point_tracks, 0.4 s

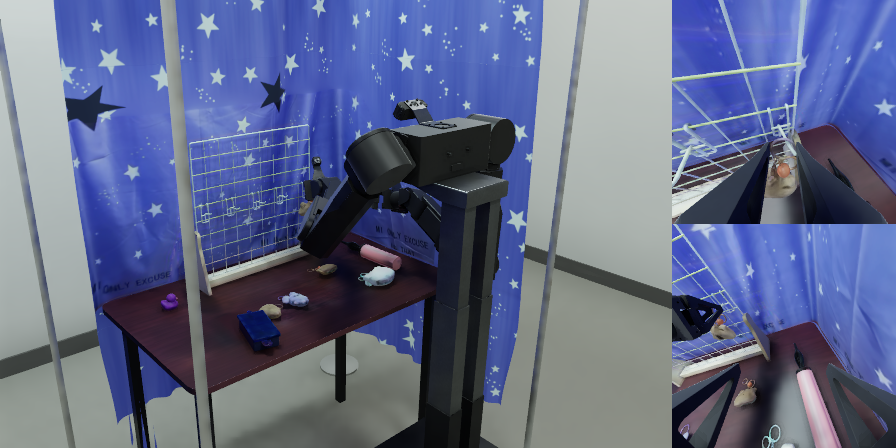R 143 -70 2097, -60 8 80, 80 10 59, 99. L -86 -111 2128, -37 5 93, 92 -11 37, 30. Camera 881, 0 -94 -34
0: (402.7, 199.2, 2.001)
1: (364.7, 201.0, 2.062)
2: (391.6, 205.2, 2.132)
10: (323.1, 188.0, 2.017)
11: (317.7, 190.8, 2.138)
12: (304.1, 192.1, 2.119)

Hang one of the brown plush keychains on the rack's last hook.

0: (403.1, 199.9, 2.001)
1: (365.1, 201.7, 2.062)
2: (391.9, 205.9, 2.132)
10: (323.6, 187.5, 2.023)
11: (318.1, 190.4, 2.144)
12: (305.2, 191.9, 2.127)
